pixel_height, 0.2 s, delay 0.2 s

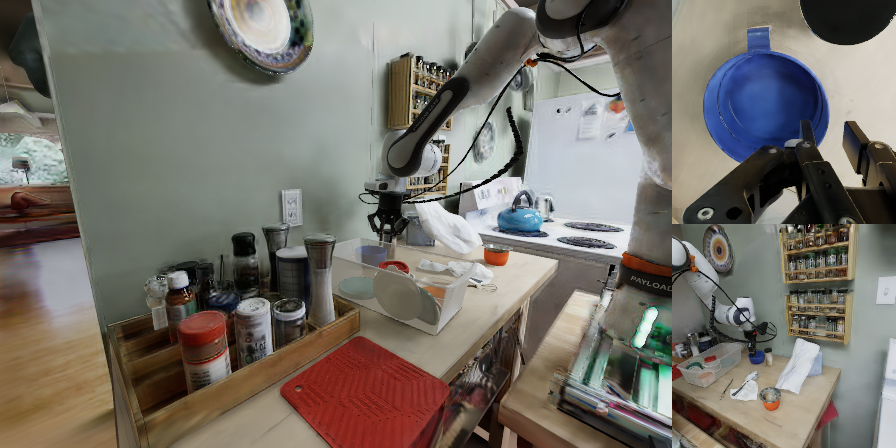R 161 242 859, -7 100 1, 94 7 -33, 28. Camera 326, 0 20 98, 100 1 0

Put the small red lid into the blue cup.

R387225150498537498499
